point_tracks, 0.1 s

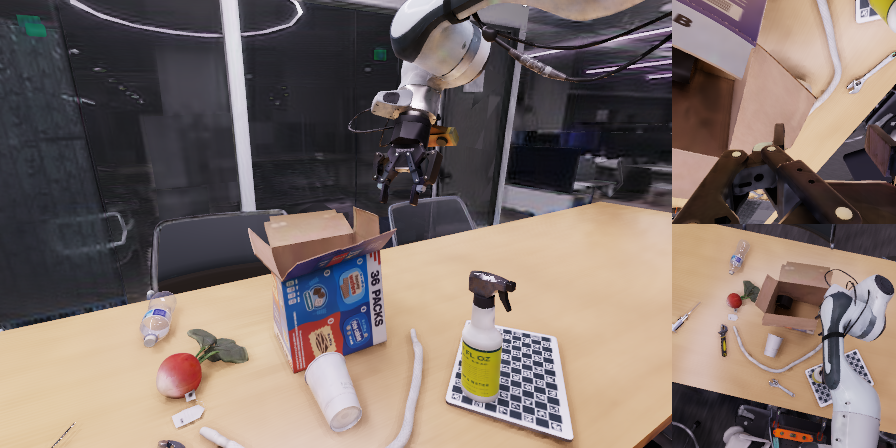R 123 -46 648, -19 98 -5, 74 11 -66, 66. Camera 512, -2 -95 -30
0: (409.2, 142.4, 0.654)
1: (380.1, 199.6, 0.676)
2: (417.8, 202.4, 0.620)

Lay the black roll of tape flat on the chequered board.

0: (392.1, 143.4, 0.653)
1: (366.2, 201.1, 0.687)
2: (400.4, 204.9, 0.627)
